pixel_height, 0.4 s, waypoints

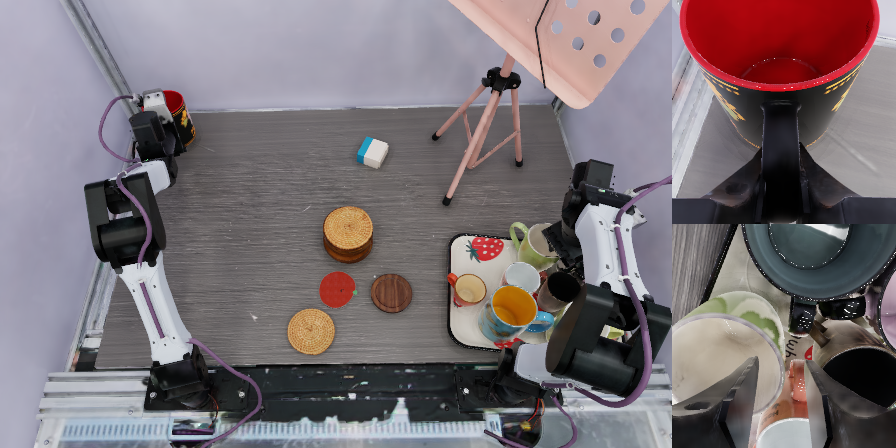R 432 843 412, 40 90 16, 35 1 -94, 34. L -433 873 764, -21 39 90, 97 0 23, 14. Camera 951, -2 86 50, 100 2 0

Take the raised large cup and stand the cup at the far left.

R558257095499499499501 L173141062498500500486
